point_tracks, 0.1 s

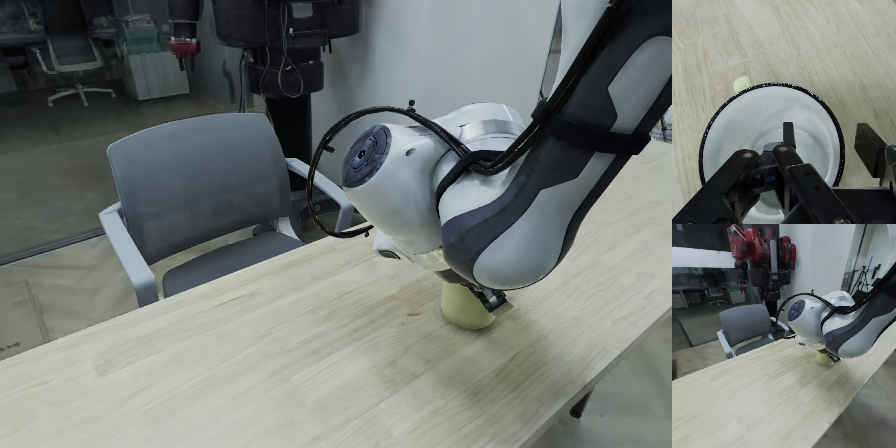R 230 102 627, 60 48 64, 29 62 -73, 46. Camera 473, -1 -86 -50
0: (458.6, 257.7, 0.550)
1: (480.3, 277.2, 0.651)
2: (505.1, 310.0, 0.603)

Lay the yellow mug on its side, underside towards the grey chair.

0: (459.4, 257.2, 0.549)
1: (481.9, 277.9, 0.648)
2: (505.4, 308.8, 0.603)
